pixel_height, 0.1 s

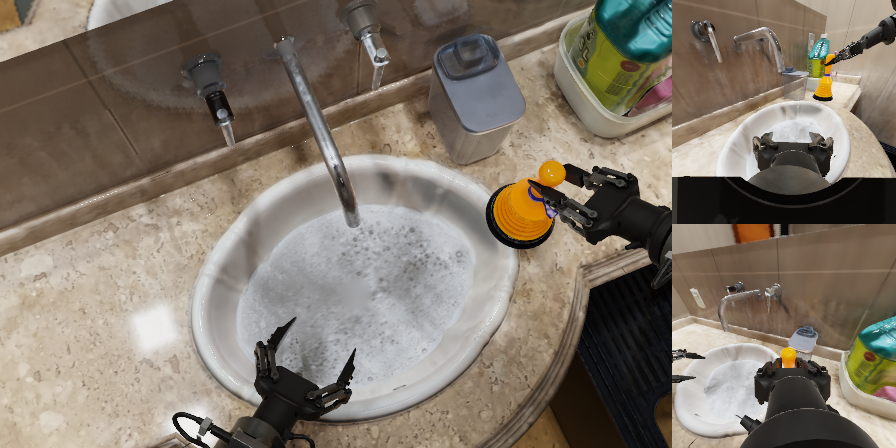R 258 977 353, -62 52 58, 69 0 73, 30. L -16 1089 170, 41 48 78, 89 0 -46, 89. Camera 1178, 0 96 29, 100 0 0

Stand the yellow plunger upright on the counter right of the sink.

R565170197499504499470 L324336088500500500501
